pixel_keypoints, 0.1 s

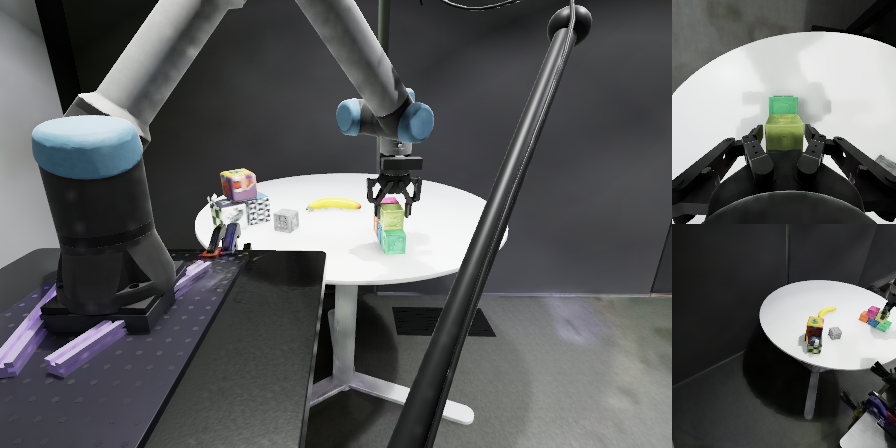R 145 -28 1031, 0 94 35, -100 3 -8, 65. Camera 436, 0 -93 -36

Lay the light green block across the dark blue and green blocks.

R558408495574476496538478495
